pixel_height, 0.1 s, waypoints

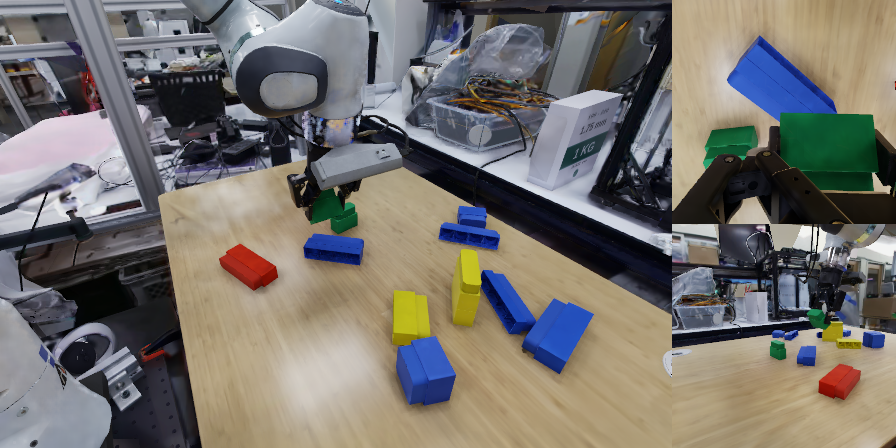R -36 333 551, -11 97 22, -89 0 -45, 64. Camera 474, -2 55 83, 100 4 0

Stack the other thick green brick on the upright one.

R337192136531490518461
